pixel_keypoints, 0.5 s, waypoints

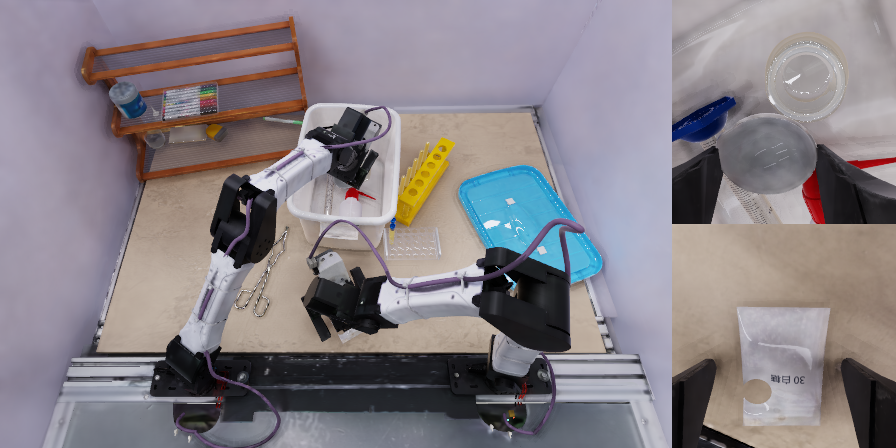R 11 198 902, -24 4 97, 86 -45 23, 87. L 24 -124 1049, 19 -2 98, 86 48 -16, 64. Camera 898, -2 -50 -87

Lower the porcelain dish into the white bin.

R521650503493646508519624497 L501419500525439499494414501
